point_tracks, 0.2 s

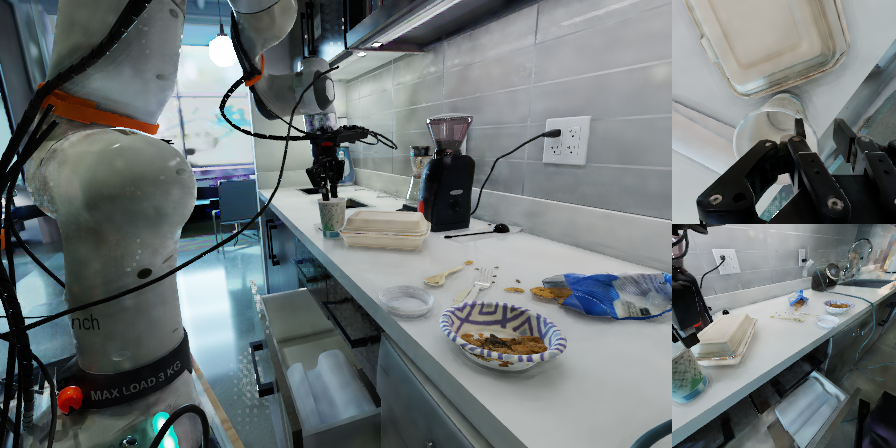R -18 -81 982, 12 94 31, -64 31 -70, 28. Camera 290, -4 -97 -24
0: (324.0, 152.1, 0.945)
1: (335.1, 193.0, 0.999)
2: (324.0, 197.4, 0.966)

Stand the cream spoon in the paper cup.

0: (334.1, 150.3, 0.919)
1: (346.3, 193.6, 0.962)
2: (332.9, 197.0, 0.933)
